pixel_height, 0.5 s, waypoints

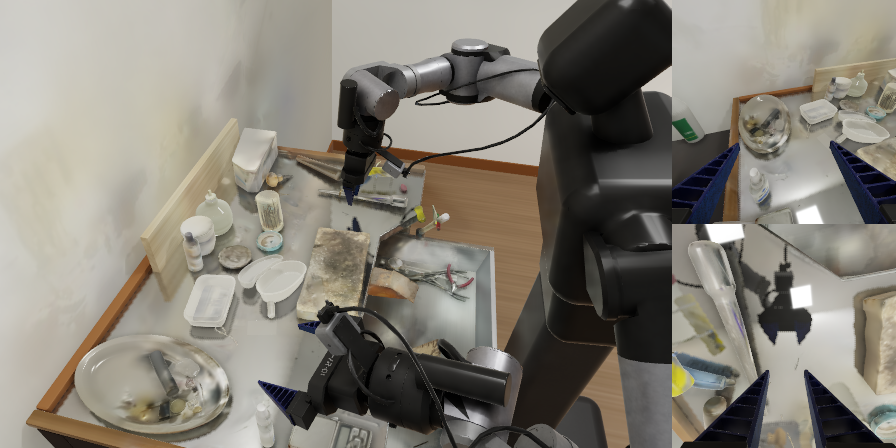R 49 731 896, 0 100 0, -36 0 -93, 40. L -69 592 371, -85 26 45, 47 0 88, 103. Camera 777, 0 68 74, 100 -1 0

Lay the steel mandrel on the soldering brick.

R372189050500488499502
